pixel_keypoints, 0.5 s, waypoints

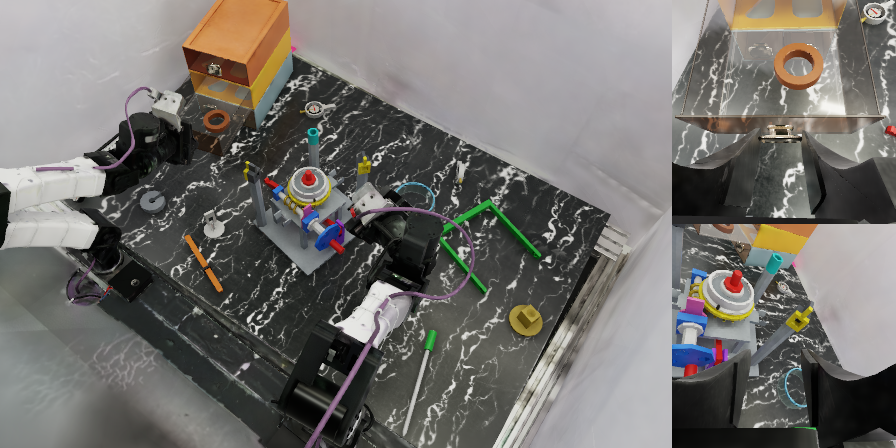R 62 -46 1059, -50 -69 53, 73 -66 -18, 50. L -335 -189 1273, 32 -54 78, 94 30 -18, 39. Camera 1105, 1 -53 -85

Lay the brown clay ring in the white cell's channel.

R569531500520480500546445500 L321411500366381499337367501
